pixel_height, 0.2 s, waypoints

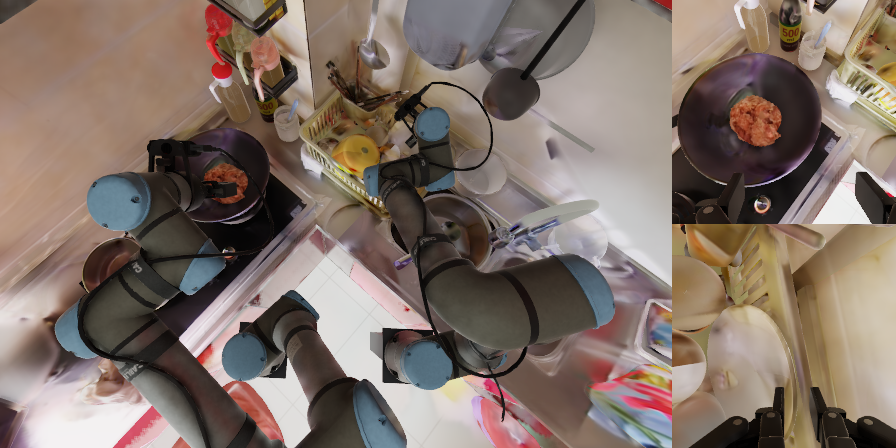R 274 894 583, 18 84 52, 69 -48 54, 24. L -284 669 291, 2 88 47, 100 -1 -2, 88. Camera 1095, 0 96 29, 100 0 0

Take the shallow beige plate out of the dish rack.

R423130199500500500500
